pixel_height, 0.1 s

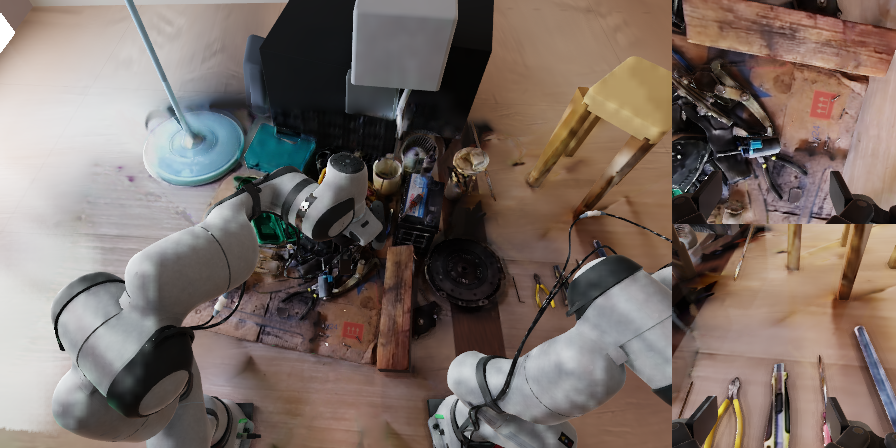R 745 1043 458, -3 66 75, 100 2 2, 89. L 16 917 473, 0 100 -8, 1 -8 -100, 89. Camera 1187, 0 84 54, 100 1 0

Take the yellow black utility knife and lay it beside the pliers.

R595282145499500499499 L344259270500500500501
